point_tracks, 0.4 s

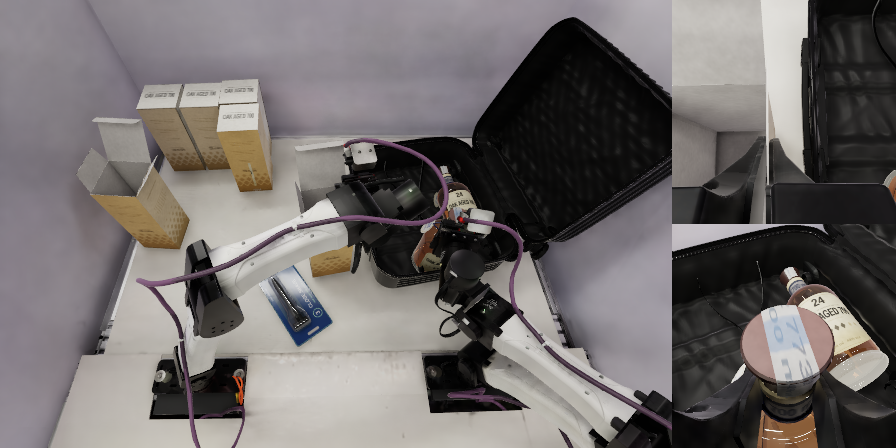R 260 0 754, 23 -80 55, 97 21 -10, 33. L 31 -49 727, -19 -49 85, 98 -16 12, 3. Camera 852, 1 -52 -85
0: (450.0, 271.3, 0.688)
1: (440.2, 221.7, 0.757)
2: (464.0, 226.6, 0.752)
10: (365.0, 229.0, 0.625)
11: (355.7, 200.3, 0.728)
12: (345.1, 202.0, 0.725)

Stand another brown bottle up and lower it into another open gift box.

0: (452.5, 264.6, 0.670)
1: (450.8, 214.1, 0.731)
2: (459.9, 216.2, 0.730)
10: (364.1, 228.3, 0.621)
11: (354.0, 199.4, 0.725)
12: (344.9, 200.9, 0.722)
